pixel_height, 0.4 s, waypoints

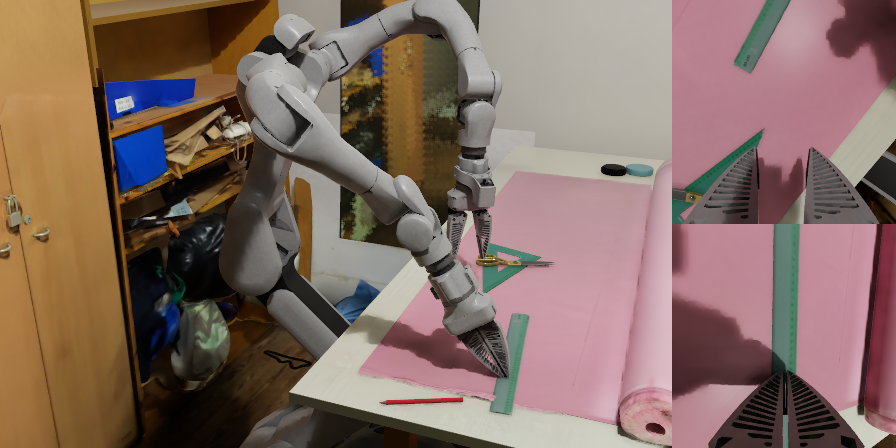R 327 800 1362, 52 85 -12, 81 -53 -23, 2. L 311 713 1746, 0 100 0, -97 0 -22, 65. Base. Camera 820, 0 34 94, 100 0 0

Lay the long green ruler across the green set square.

R501371019500500500501 L467255105501501501501 B500500500
